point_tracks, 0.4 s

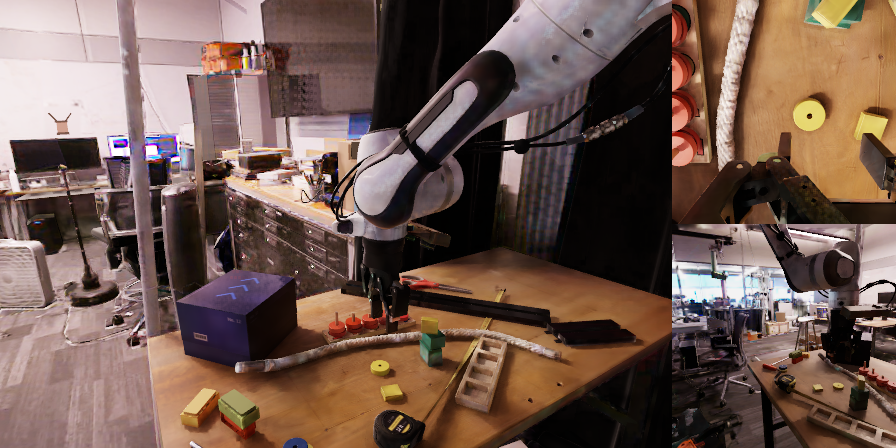R 88 180 726, 4 96 26, 37 23 -90, 50. Camera 469, -3 -97 -26
0: (382.6, 260.1, 0.695)
1: (374.3, 312.3, 0.758)
2: (392.3, 329.2, 0.695)

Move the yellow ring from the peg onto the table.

0: (380.4, 262.7, 0.698)
1: (372.1, 315.0, 0.760)
2: (389.8, 331.7, 0.697)
